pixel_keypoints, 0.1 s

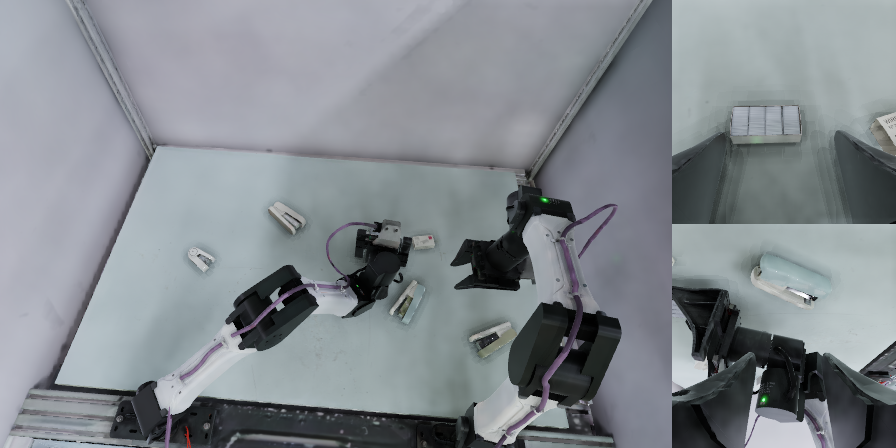R 265 109 865, -23 52 82, -2 84 -54, 49. L 125 36 1067, 19 -74 65, 98 16 -11, 80. Camera 938, 2 -54 -84

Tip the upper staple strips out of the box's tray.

R654537500621553502626601498 L539569517564521519525511517
